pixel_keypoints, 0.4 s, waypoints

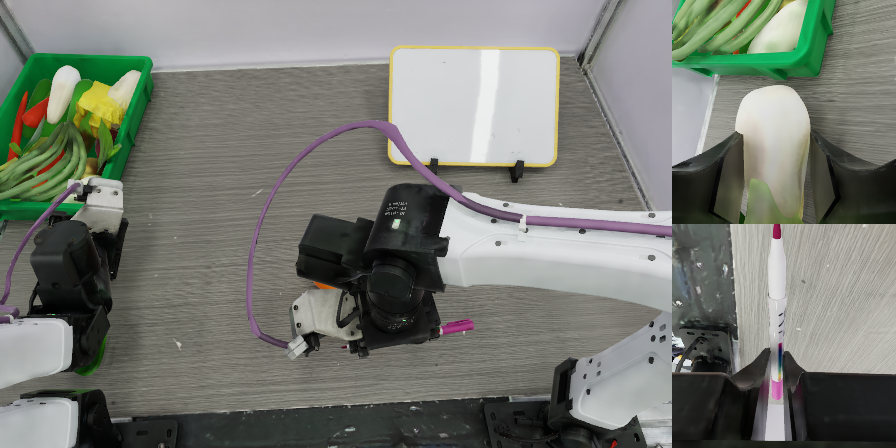R 96 136 625, 1 54 84, -17 -83 54, 9. L -391 28 764, -40 -53 75, 85 10 52, 43. Camera 723, -1 -54 -84

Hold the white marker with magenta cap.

R599580496577653504576630496 L248601501276531508213523492
